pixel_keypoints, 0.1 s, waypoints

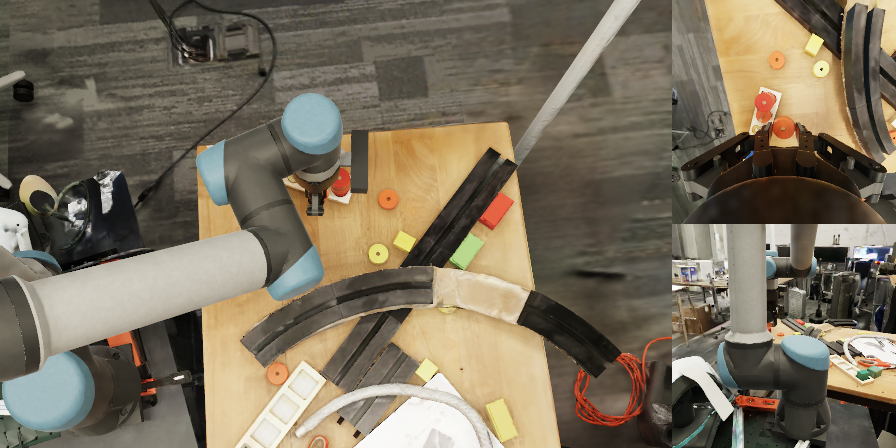R -32 -58 1119, -1 25 97, -2 97 -25, 36. Camera 1181, 0 -25 -97

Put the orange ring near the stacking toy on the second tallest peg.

R480392521483420514481437523
